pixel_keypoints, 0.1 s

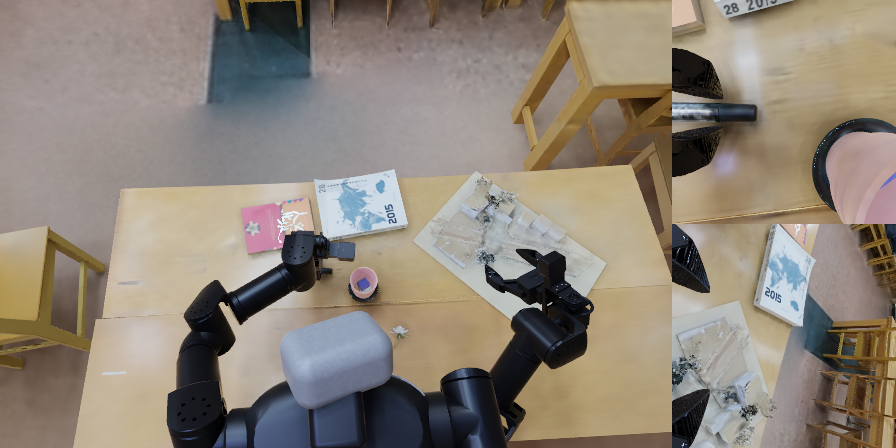R 433 86 1196, -34 -44 83, 90 -41 15, 92. L -55 146 1427, 11 40 91, -9 92 -39, 27. Camera 1383, -1 -39 -92

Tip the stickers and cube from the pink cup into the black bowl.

L477548492482580491484553494
